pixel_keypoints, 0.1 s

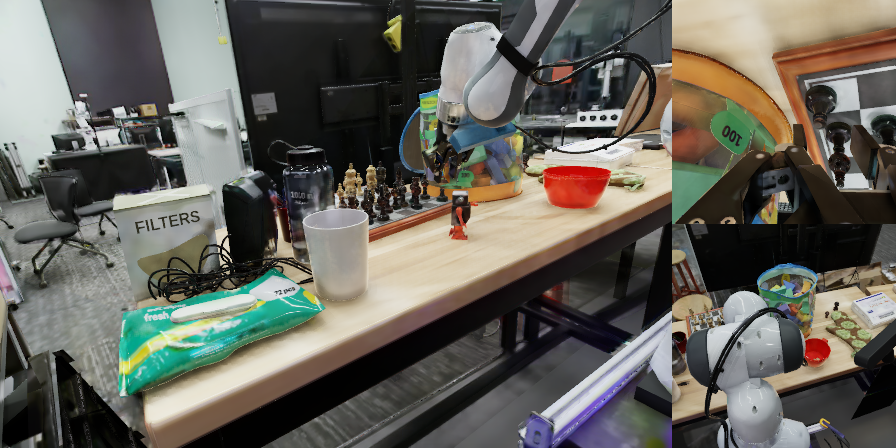R 275 -123 880, 8 69 72, -93 32 -21, 39. Camera 277, -9 -95 -31

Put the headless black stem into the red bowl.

R614375518618430517595441516
